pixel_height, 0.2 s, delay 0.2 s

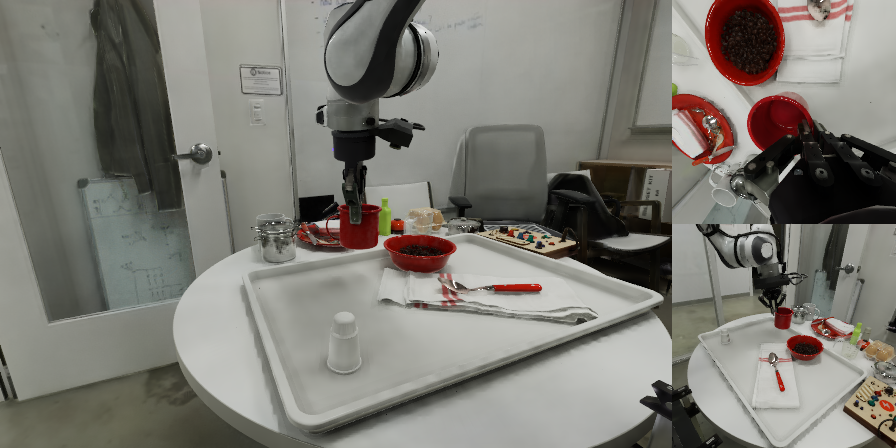R 34 143 618, 2 98 17, -22 17 -96, 6. Camera 300, -1 25 97, 100 3 0

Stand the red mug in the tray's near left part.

R370215175502511497494
